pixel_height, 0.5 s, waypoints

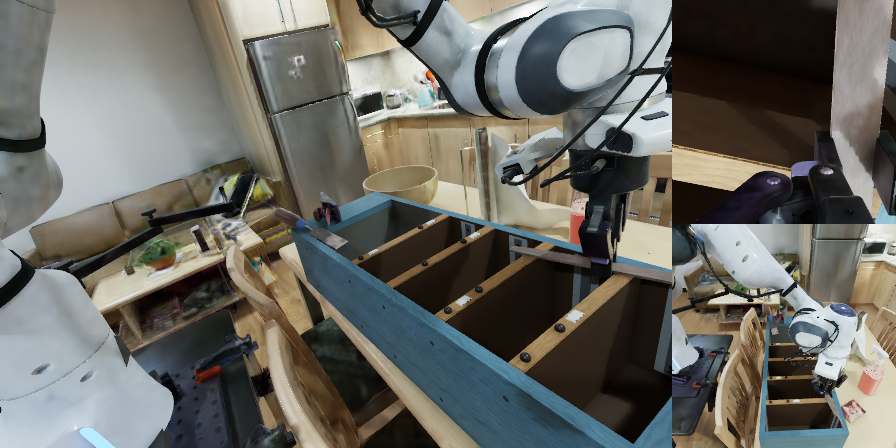R 298 303 384, 3 100 -1, 73 -2 68, 21. Camera 483, -9 39 92, 97 24 0

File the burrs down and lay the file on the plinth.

R535266201501521503479
